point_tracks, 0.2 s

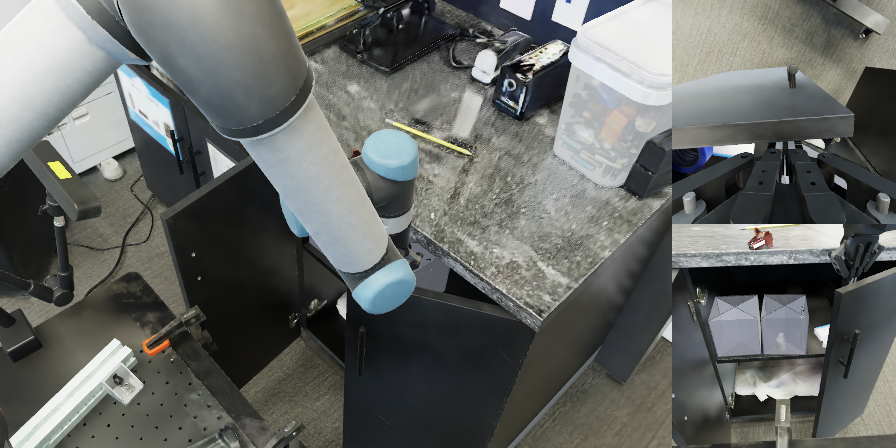R 79 86 1071, 2 63 78, -93 -28 25, 1. Camera 1179, 0 -68 -74
0: (385.9, 230.4, 0.978)
1: (388.6, 276.3, 1.069)
2: (376.8, 272.6, 1.074)

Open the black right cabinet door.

0: (393.9, 233.0, 0.969)
1: (394.8, 281.0, 1.057)
2: (383.2, 278.0, 1.061)
